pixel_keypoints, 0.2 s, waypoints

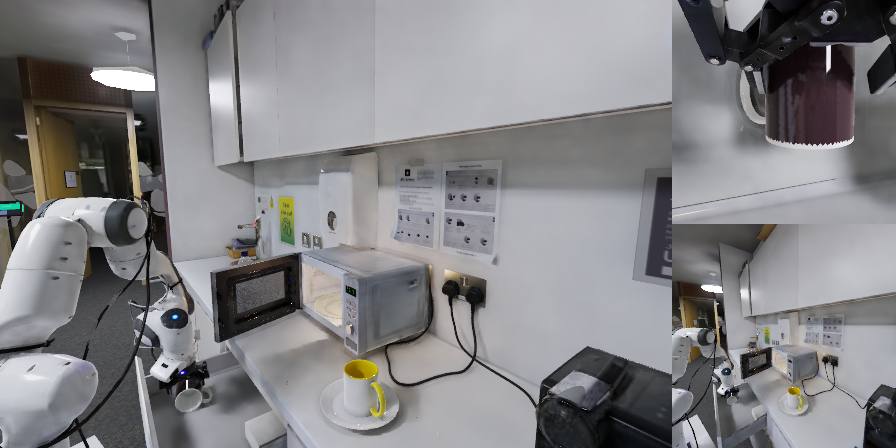R -495 548 1093, -14 84 52, -92 9 -39, 88. Camera 548, -1 -99 -14

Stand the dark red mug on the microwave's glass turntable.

R350719509369746507338759510
